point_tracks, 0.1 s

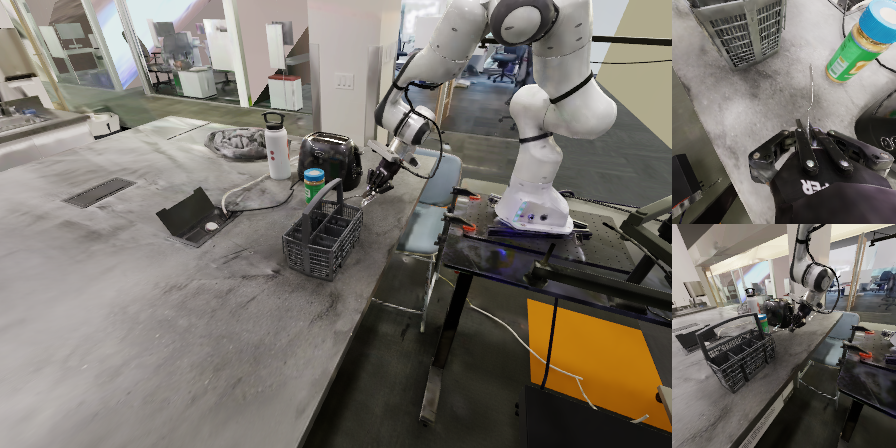R 120 -104 1149, -54 79 28, -50 -57 66, 11. Camera 625, -1 -82 -57
0: (388.0, 168.1, 1.115)
1: (371.1, 197.9, 1.139)
2: (366.4, 193.6, 1.159)

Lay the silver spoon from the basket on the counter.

0: (391.2, 171.6, 1.122)
1: (375.2, 201.4, 1.144)
2: (372.1, 198.9, 1.159)
